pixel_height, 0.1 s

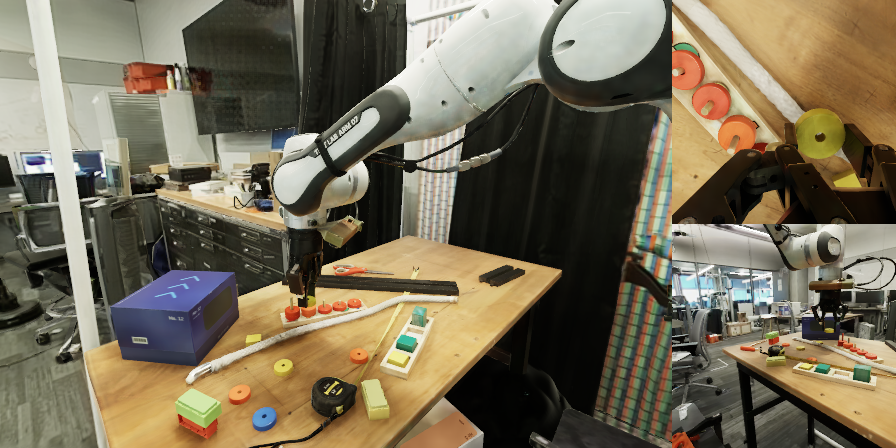R -74 336 659, -2 100 1, -32 1 -95, 36. Camera 432, -1 25 97, 100 3 0

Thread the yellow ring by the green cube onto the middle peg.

R330291087499462498465
